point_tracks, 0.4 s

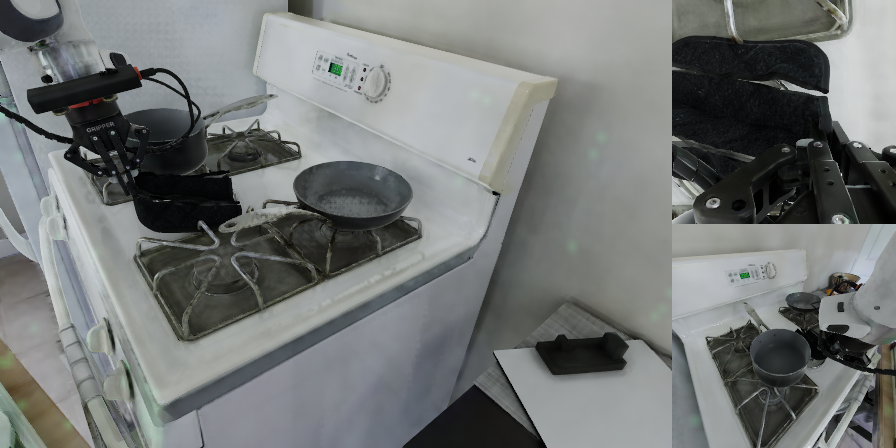R -343 -63 692, 23 87 43, -86 39 -34, 9. Camera 420, 6 -84 -55
0: (94.7, 115.2, 0.640)
1: (138.5, 183.1, 0.697)
2: (120.5, 189.5, 0.688)

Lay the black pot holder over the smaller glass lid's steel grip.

0: (98.4, 113.4, 0.658)
1: (135.8, 183.0, 0.702)
2: (123.2, 187.0, 0.695)
